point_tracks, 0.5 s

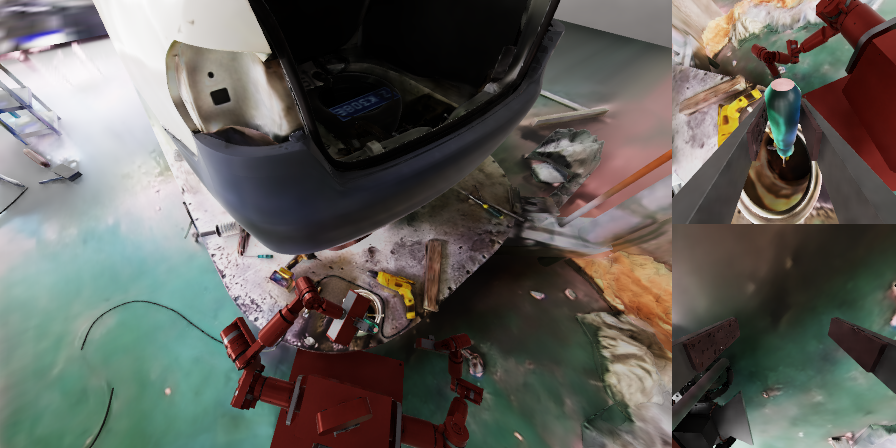R 493 686 1222, -1 52 85, 98 18 -9, 94. L 130 371 794, 66 51 56, -49 85 -20, 29. Base. Head 28 24. Camera 1093, -1 -55 -84
0: (433.3, 346.6, 1.119)
1: (414.5, 345.3, 1.227)
2: (435.4, 350.1, 1.216)
10: (351.6, 318.1, 0.727)
11: (369.1, 333.5, 0.789)
12: (375.2, 320.7, 0.798)
base: (0.000, 0.000, 0.000)
head: (0.487, 0.419)

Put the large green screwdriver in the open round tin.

0: (433.3, 346.6, 1.120)
1: (414.5, 345.3, 1.227)
2: (435.4, 350.1, 1.216)
10: (351.3, 312.7, 0.760)
11: (370.2, 326.8, 0.817)
12: (372.5, 321.6, 0.823)
head: (0.485, 0.418)
